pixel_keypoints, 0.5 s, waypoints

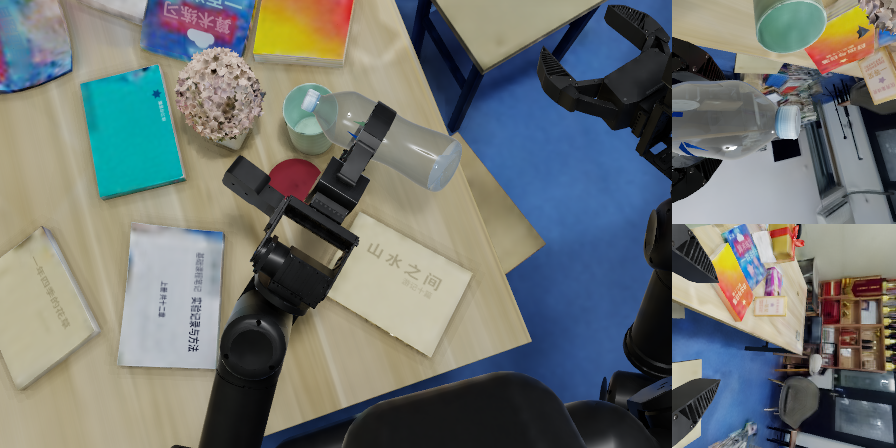R 278 -240 828, -52 -74 43, 84 -53 11, 94. L 54 -136 886, 46 -81 37, 27 -27 -92, 63. Camera 1017, 0 -23 -97

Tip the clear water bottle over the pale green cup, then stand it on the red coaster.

L503492480550367505521384473
